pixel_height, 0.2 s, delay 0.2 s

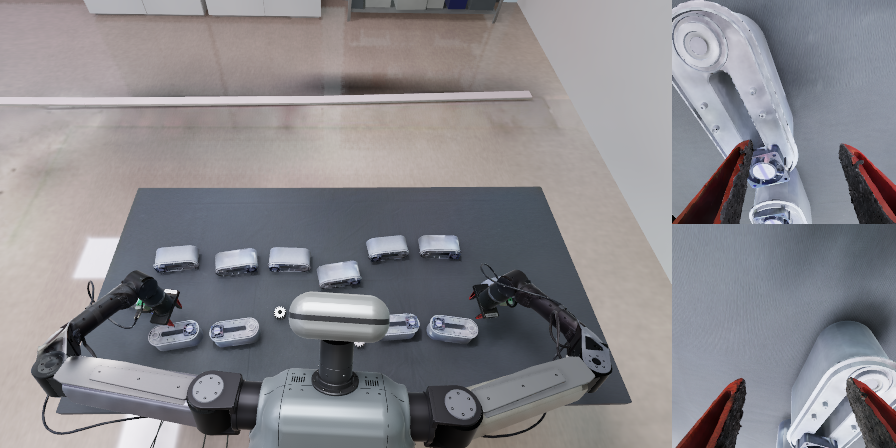R 487 1199 492, -13 99 8, 17 10 -98, 58. L -486 1195 455, 8 100 1, 16 -2 99, 57. Camera 1303, 2 82 57, 100 -2 0

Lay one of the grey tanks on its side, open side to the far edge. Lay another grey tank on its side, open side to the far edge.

R468309107494476498501 L183316109495525501501
